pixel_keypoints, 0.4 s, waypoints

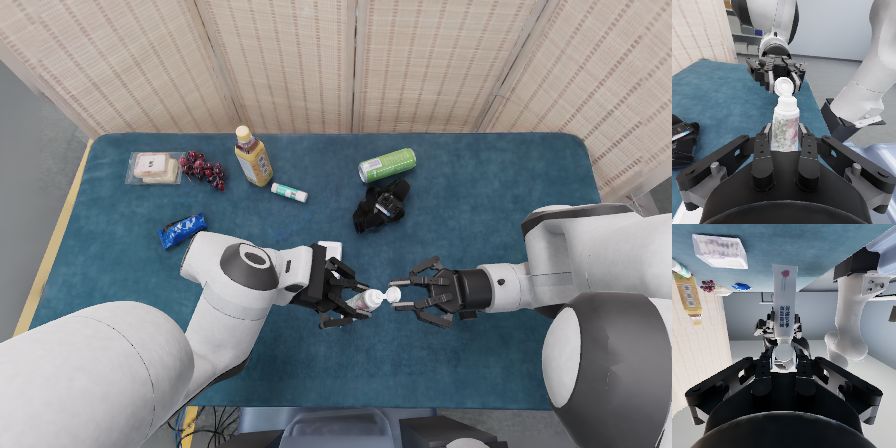R 118 129 658, -100 6 -7, 8 92 -39, 29. L 51 150 697, 85 32 43, -8 86 -50, 38. Camera 858, -2 -39 -92

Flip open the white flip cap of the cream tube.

R625596511560574514566630503 L468587510523615524523600496
